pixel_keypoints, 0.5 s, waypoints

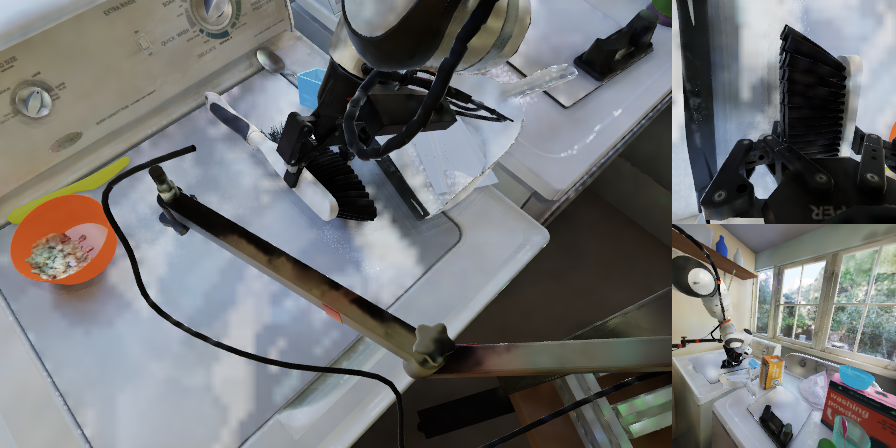R -33 -63 593, -38 69 62, -73 19 -66, 71. Camera 533, 0 -46 -89

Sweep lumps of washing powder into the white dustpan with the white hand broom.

R469306422469415432433421495
